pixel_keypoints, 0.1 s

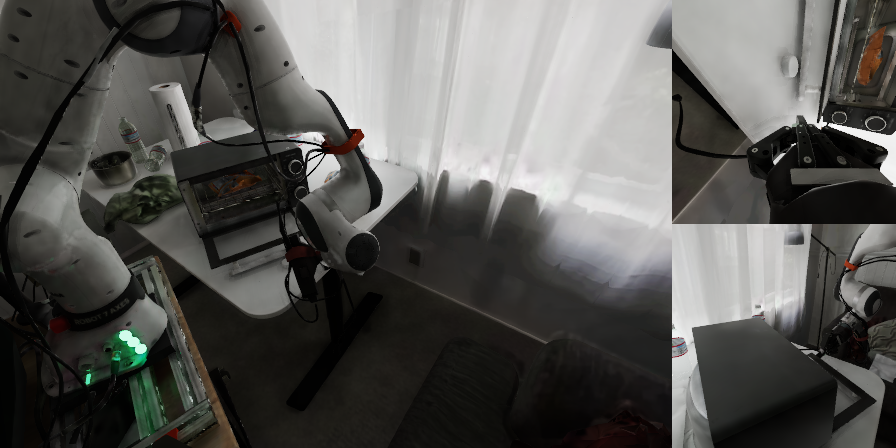R -61 59 904, -33 3 94, -33 -94 -8, 0. Camera 632, -6 -78 -63

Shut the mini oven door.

R482510514472519512470510513
